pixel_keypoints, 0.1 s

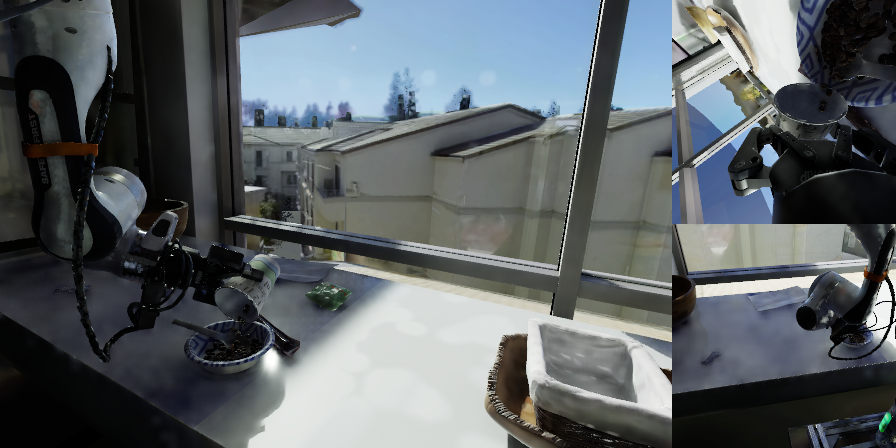R -153 122 683, 90 33 28, -43 65 62, 78. Camera 374, 2 -98 -22

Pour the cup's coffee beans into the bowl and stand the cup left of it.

R353568475426577472410613489
